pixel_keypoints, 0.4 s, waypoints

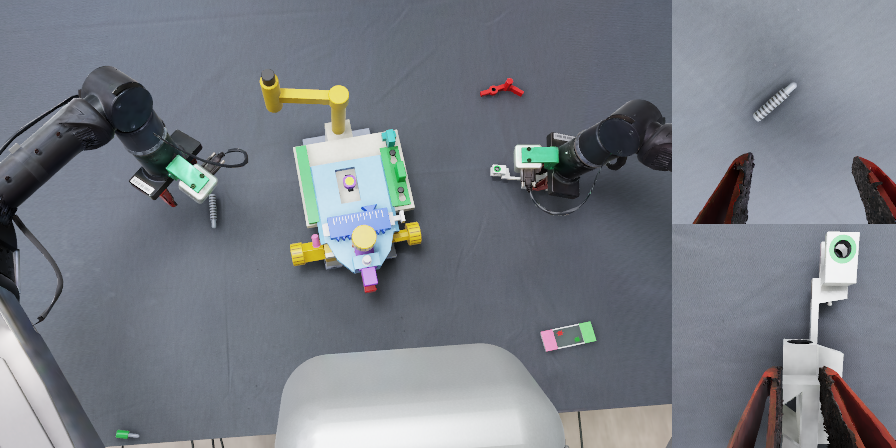R 362 -78 1044, -26 25 93, 7 -96 27, 18. L -245 -59 938, 12 43 90, -59 76 -28, 55. Camera 1035, 0 -26 -97

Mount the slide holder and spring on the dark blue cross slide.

R749396487704440491704425486 L318384500331474499364418501
